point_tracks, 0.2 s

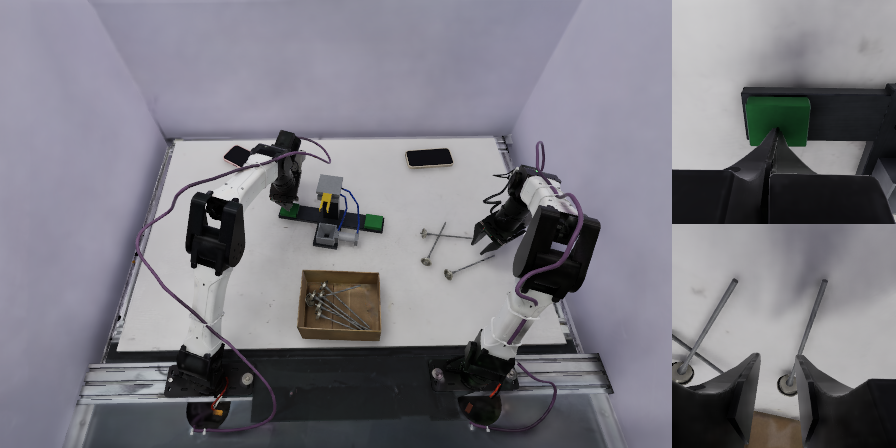R 391 59 997, -6 54 84, 52 73 -44, 31. L -139 -55 1080, 6 25 97, 99 14 -9, 0. Camera 926, 0 -53 -85
0: (500.3, 221.6, 0.896)
1: (474.7, 238.6, 1.008)
2: (487.9, 253.2, 0.986)
10: (280.1, 191.3, 0.964)
11: (291.8, 205.7, 1.079)
12: (285.1, 204.8, 1.081)

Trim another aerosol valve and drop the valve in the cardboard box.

0: (489.6, 209.9, 0.888)
1: (463.0, 230.2, 0.997)
2: (482.1, 243.5, 0.976)
10: (282.5, 196.2, 0.992)
11: (293.2, 210.3, 1.106)
12: (286.7, 209.4, 1.108)
